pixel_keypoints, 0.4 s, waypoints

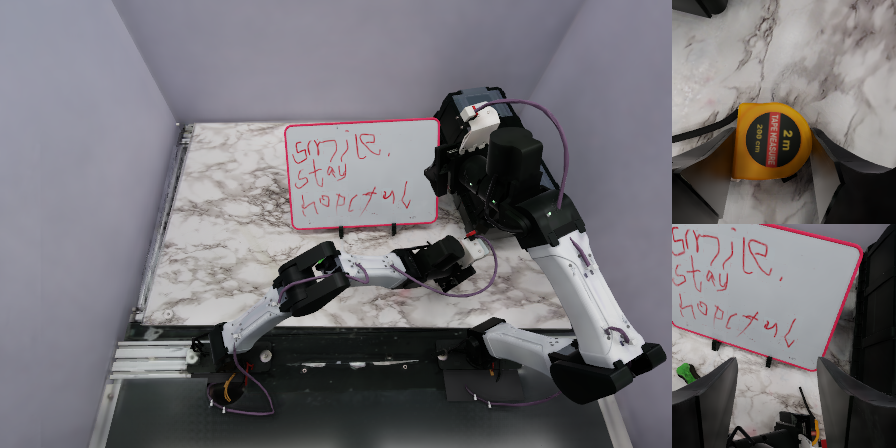R 218 -116 740, -33 -55 77, 93 -32 17, 60. L 313 121 997, 75 -2 66, 41 80 -43, 58. Camera 954, 0 -49 -87

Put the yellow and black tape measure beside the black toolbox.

R645458500589423499626404501 L594571502626571505618554488
